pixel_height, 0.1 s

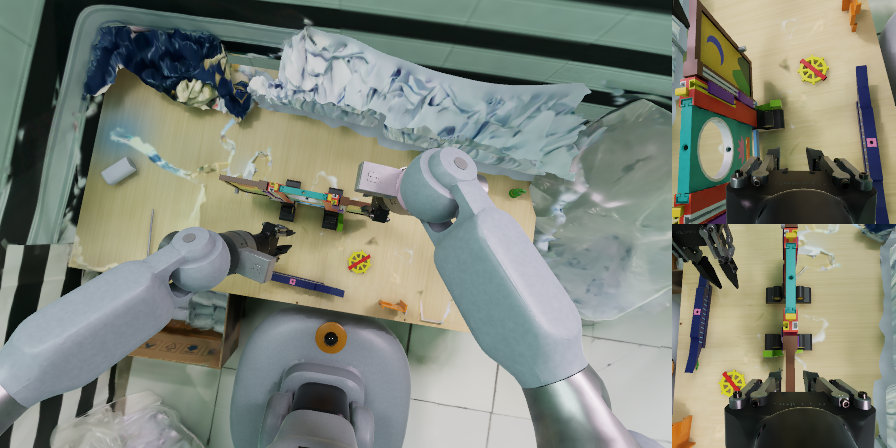R 54 731 93, -26 97 4, 19 1 98, 25. L -115 806 15, 36 93 12, -28 23 -93, 32. Camera 987, -1 100 6, 100 1 0

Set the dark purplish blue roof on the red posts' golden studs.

R364202256500500500501 L283269095476497489500
